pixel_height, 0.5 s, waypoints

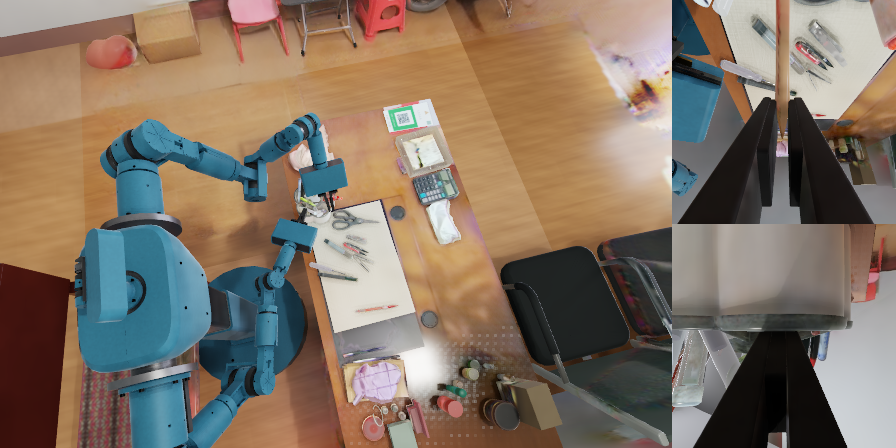R -113 1266 458, 25 37 89, -96 0 27, 0. L -16 1161 442, 18 80 -58, 96 -2 28, 6. Camera 1362, 0 95 31, 100 0 0

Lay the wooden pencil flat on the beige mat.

R304213096499501500500 L338219273505508496494
